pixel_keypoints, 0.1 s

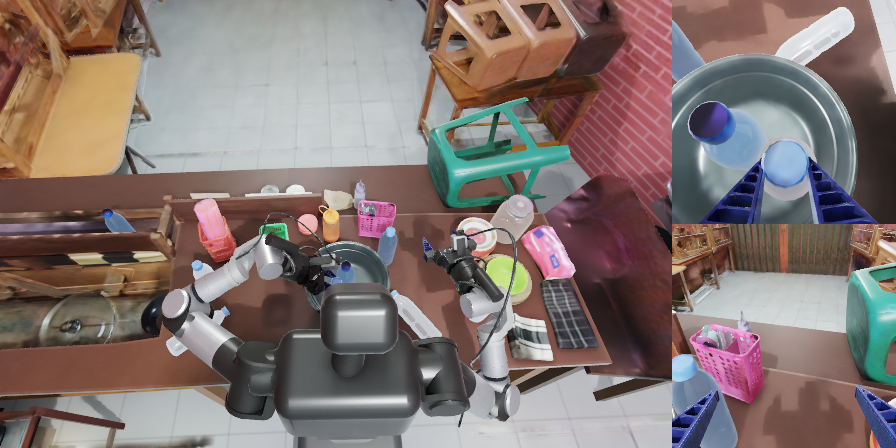R 341 37 1220, -27 -66 70, 96 -25 13, 103. L -2 189 1193, 71 35 61, 2 85 -52, 33. Camera 1339, -2 -52 -85

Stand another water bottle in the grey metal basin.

L471572500499603497499572505
